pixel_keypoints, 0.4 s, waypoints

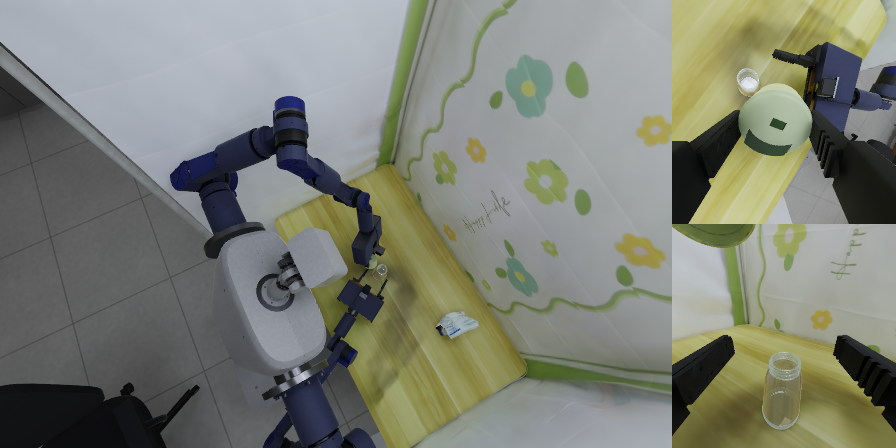R 148 195 1308, 56 -79 24, 82 51 -25, 74. L 117 121 1232, 13 67 73, -43 71 -56, 46. Camera 1429, 0 -33 -95

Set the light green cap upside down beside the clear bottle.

R524621490522567472549584462 L531519500532554511534548490
